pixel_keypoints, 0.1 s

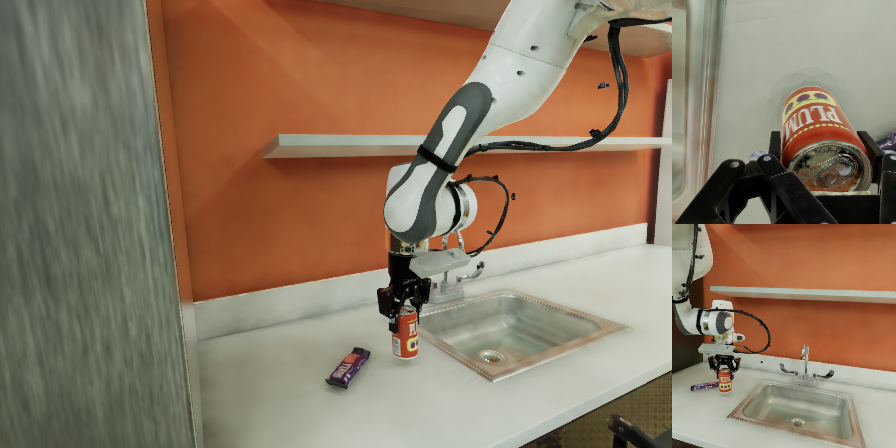R 149 219 744, 2 98 19, -81 13 -57, 57. Camera 519, -5 -99 -13

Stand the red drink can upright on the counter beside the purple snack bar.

R568578489573652475561660506
